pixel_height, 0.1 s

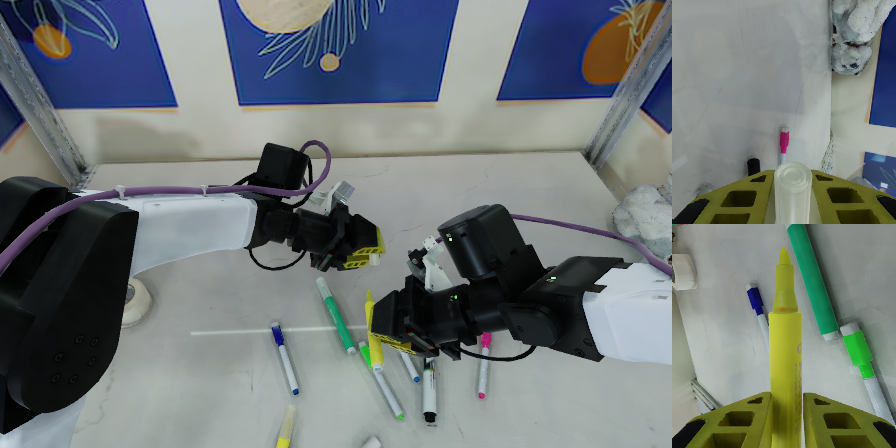R 53 471 249, -71 68 16, 68 73 -6, 14. L 61 463 379, 91 42 2, 42 -90 -6, 13. Camera 560, 0 73 68, 100 0 0

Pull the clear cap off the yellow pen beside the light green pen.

R378327091502503499486 L375254092498500500487
